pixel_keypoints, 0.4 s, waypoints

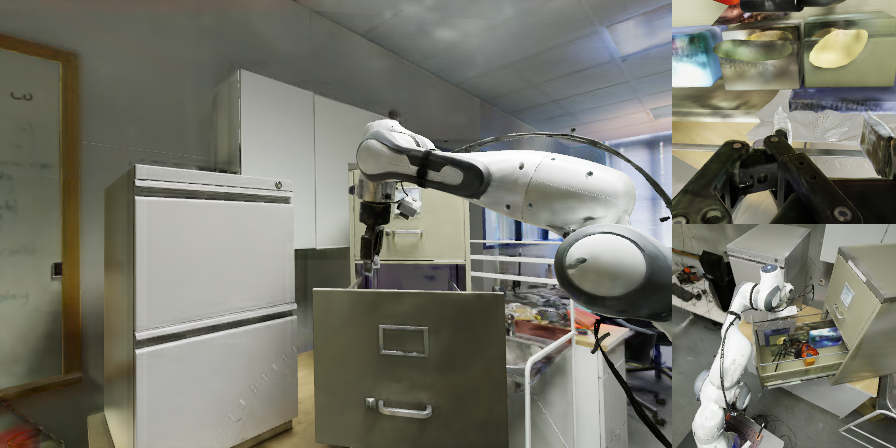R 86 109 809, -5 98 20, -33 17 -93, 55. Camera 545, -2 -100 2

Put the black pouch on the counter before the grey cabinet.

R562569616566629597561643566
